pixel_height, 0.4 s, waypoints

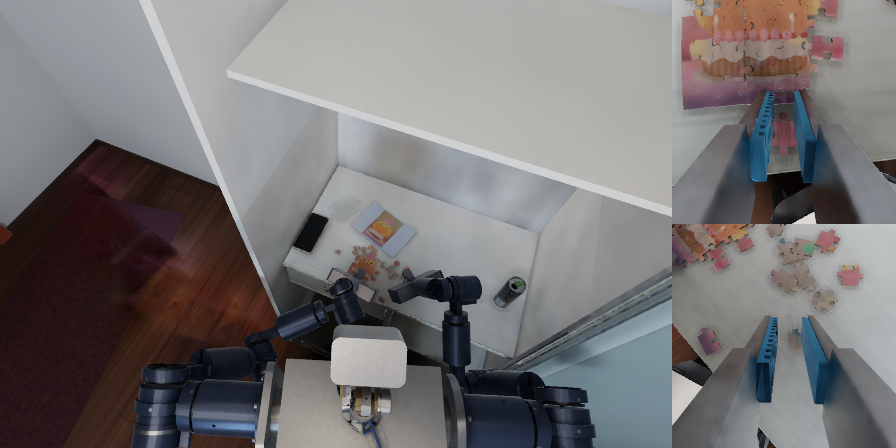R 217 1263 519, -18 89 42, 91 -1 41, 15. L 76 1307 541, 24 88 41, 86 1 -51, 12. Camera 1326, -1 86 51, 100 1 0

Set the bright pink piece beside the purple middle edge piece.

R402284063500499500501 L360283019501501500514
